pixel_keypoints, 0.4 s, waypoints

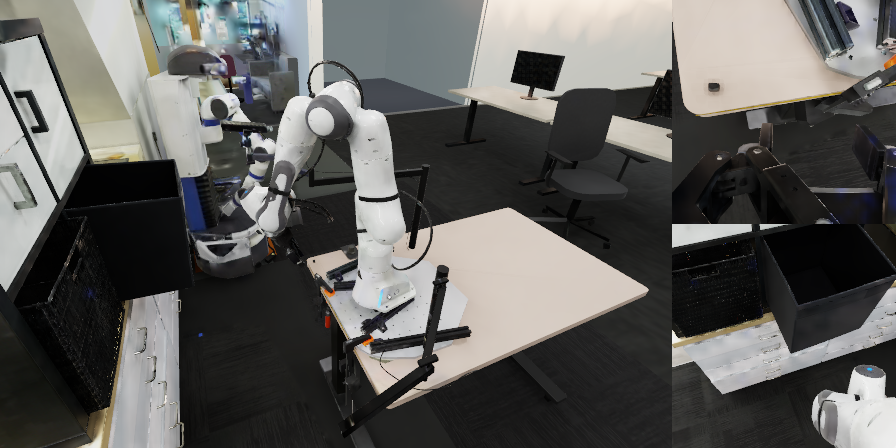R -132 138 1338, 49 71 51, 18 49 -85, 62. Camera 791, 0 -85 -53

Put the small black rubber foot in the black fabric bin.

R450520514468540512471555521
